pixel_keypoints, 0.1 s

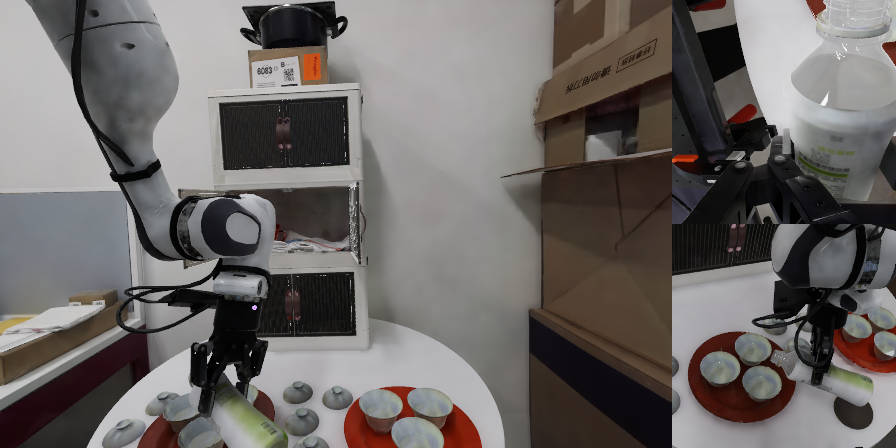R -176 286 455, -8 95 -30, 55 29 78, 56. Camera 459, -4 -100 -6

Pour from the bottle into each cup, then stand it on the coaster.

R398663535382786552402779480
